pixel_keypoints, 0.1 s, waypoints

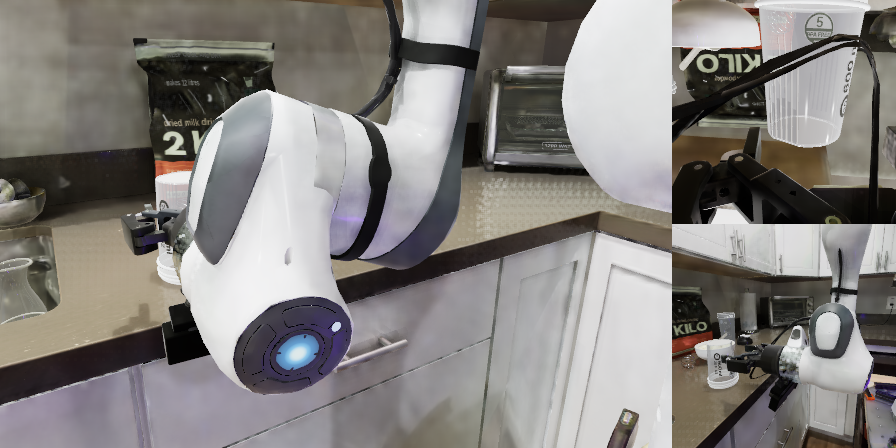R -173 -21 558, -44 -26 86, -90 16 -41, 88. Camera 268, 0 -95 -31

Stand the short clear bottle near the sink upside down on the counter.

R385508471408456477313473475
